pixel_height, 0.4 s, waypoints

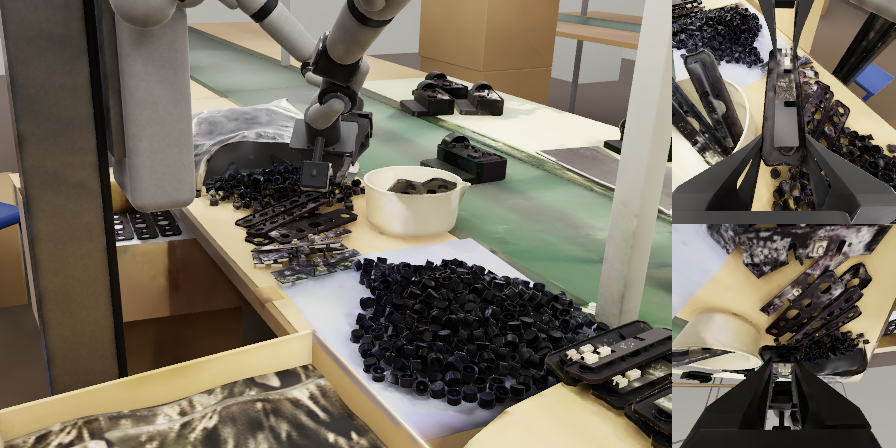R -9 369 1227, 6 84 53, -99 -2 14, 26. L 14 384 1369, -14 62 -77, -99 -3 15, 49. Camera 493, 1 35 94, 100 -2 0

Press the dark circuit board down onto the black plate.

R328167132500500500513 L340158109500501500482
